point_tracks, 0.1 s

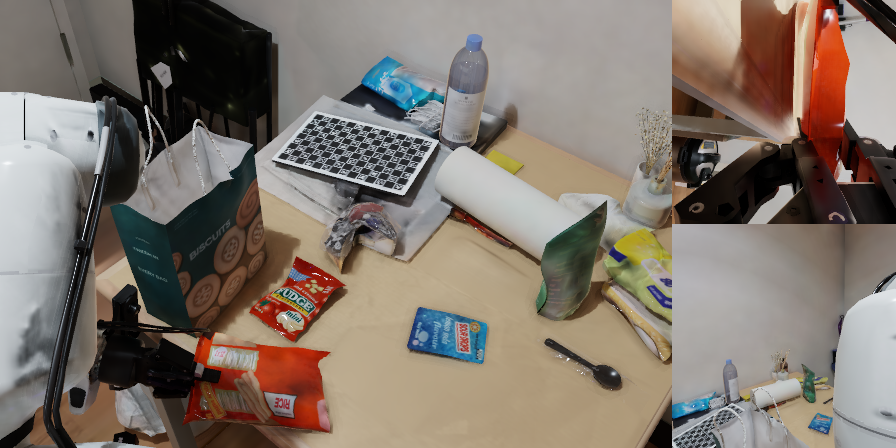R -191 241 1056, 97 24 5, 20 -67 -71, 24. Camera 971, 0 -70 -72
0: (134.0, 363.6, 1.050)
1: (210.2, 388.5, 1.072)
2: (212.3, 373.9, 1.041)

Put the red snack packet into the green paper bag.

0: (131.6, 361.8, 1.037)
1: (208.4, 388.4, 1.057)
2: (210.7, 373.1, 1.027)
